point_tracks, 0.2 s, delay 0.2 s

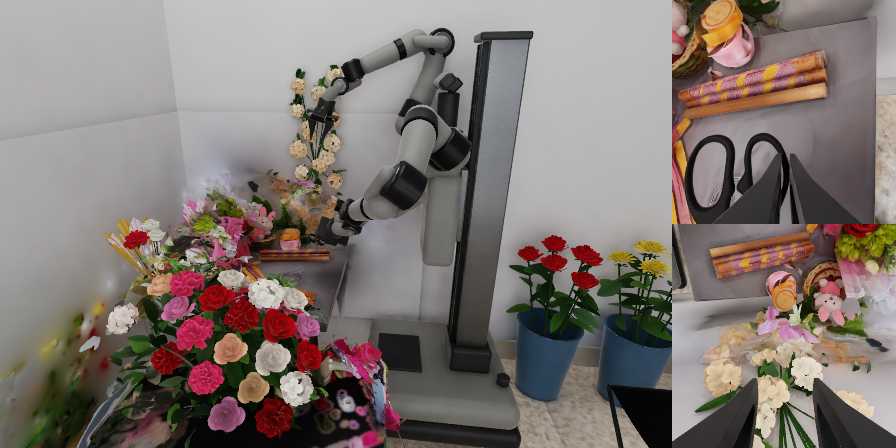R -66 -289 1390, -29 89 36, -95 -32 3, 34. L -31 53 1333, -29 36 89, 92 37 15, 5. Camera 631, 0 -94 -34
0: (326.4, 103.8, 1.346)
1: (324.0, 141.3, 1.389)
2: (309.0, 136.4, 1.390)
10: (337.2, 227.3, 1.227)
11: (330.0, 241.6, 1.335)
12: (323.0, 238.8, 1.331)

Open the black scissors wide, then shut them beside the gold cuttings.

0: (326.4, 103.8, 1.346)
1: (324.2, 141.4, 1.389)
2: (308.9, 136.3, 1.390)
10: (336.3, 234.1, 1.232)
11: (331.5, 248.1, 1.341)
12: (325.7, 246.6, 1.339)
